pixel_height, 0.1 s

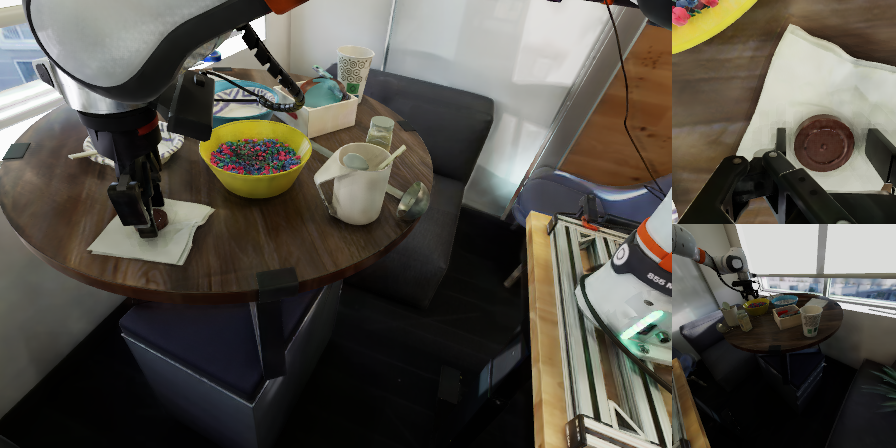R -220 347 375, 1 100 0, 21 0 -98, 63. Camera 364, 7 66 74, 99 -10 0

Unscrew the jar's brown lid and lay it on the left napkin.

R148202042500500501501
